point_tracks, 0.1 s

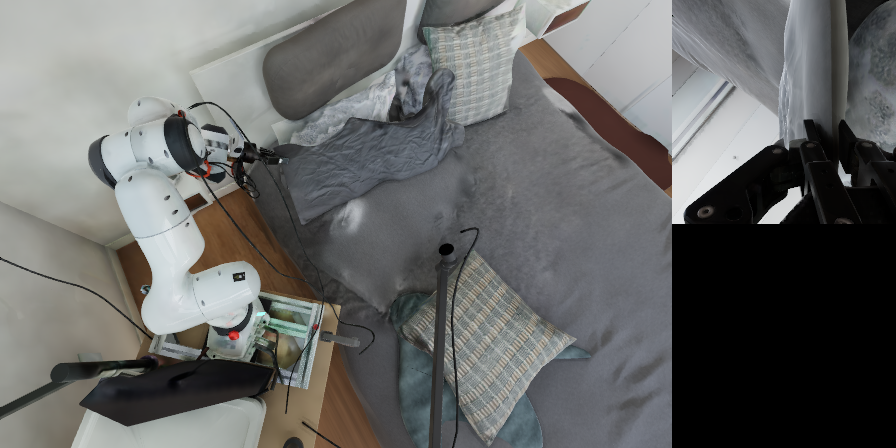R -196 -245 1252, 88 9 47, -37 -47 80, 18. Camera 1373, 0 -34 -94
0: (252.7, 153.5, 1.196)
1: (285.5, 161.1, 1.237)
2: (283.0, 157.9, 1.267)

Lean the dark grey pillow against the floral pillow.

0: (252.9, 154.1, 1.196)
1: (285.3, 161.3, 1.241)
2: (283.7, 159.1, 1.261)
